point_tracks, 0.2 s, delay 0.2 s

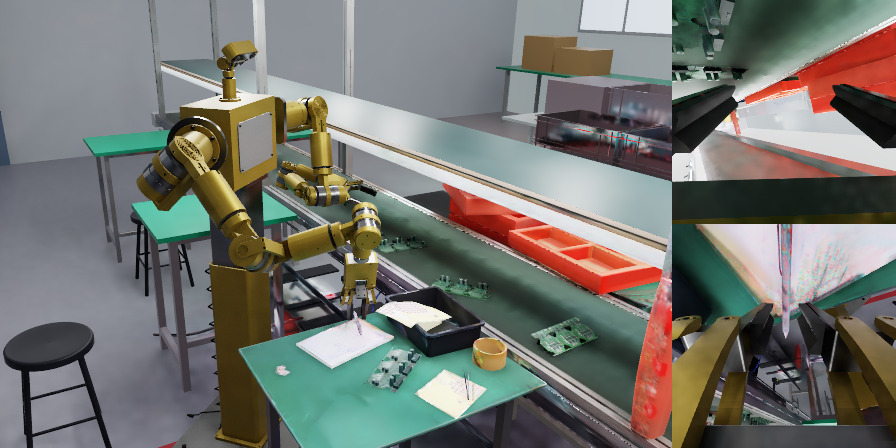R 59 256 1744, -3 75 67, -99 4 -9, 26. L 145 -91 2430, 90 39 -21, 40 -52 76, 91. Camera 853, 0 -94 -34
0: (359.0, 285.4, 1.664)
1: (364.8, 313.7, 1.746)
2: (348.6, 314.7, 1.742)
10: (345.5, 189.4, 2.455)
11: (377.8, 194.2, 2.472)
12: (367.8, 207.9, 2.388)

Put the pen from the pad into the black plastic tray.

0: (358.9, 286.5, 1.665)
1: (364.8, 314.7, 1.747)
2: (348.2, 315.7, 1.743)
10: (345.5, 189.4, 2.455)
11: (377.8, 194.1, 2.472)
12: (367.8, 207.9, 2.388)
